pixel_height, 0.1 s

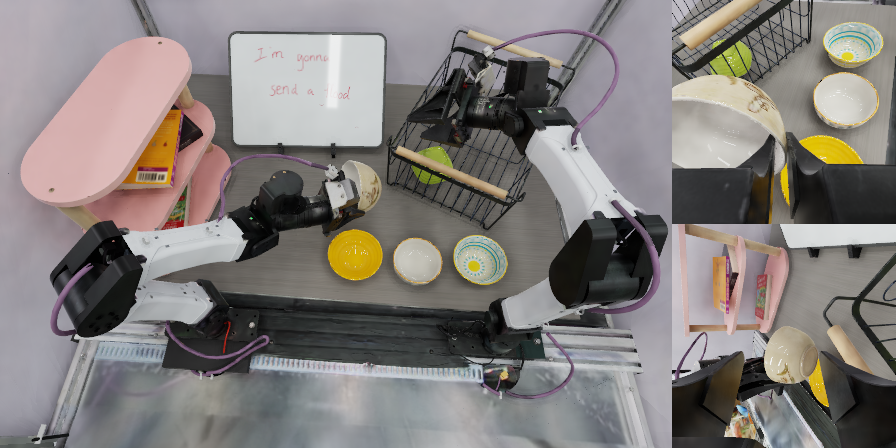R 173 595 535, -80 37 48, 50 84 18, 74. L 51 706 400, 93 22 30, 27 15 -95, 6. Camera 887, 0 89 46, 100 0 0

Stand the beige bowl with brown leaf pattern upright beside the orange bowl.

R426130247501502475501 L353214177498496519494
